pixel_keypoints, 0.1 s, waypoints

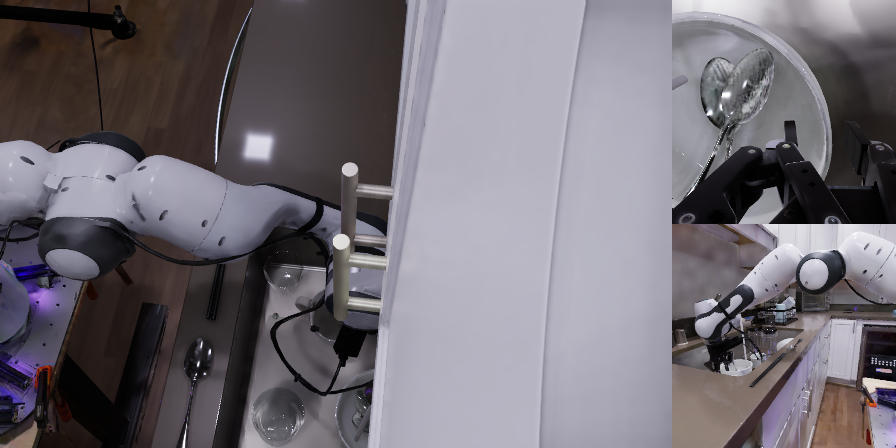R 106 273 1305, -6 62 78, 35 -72 60, 40. Camera 1135, 0 -48 -87

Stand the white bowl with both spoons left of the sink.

R567678500553747502562709499
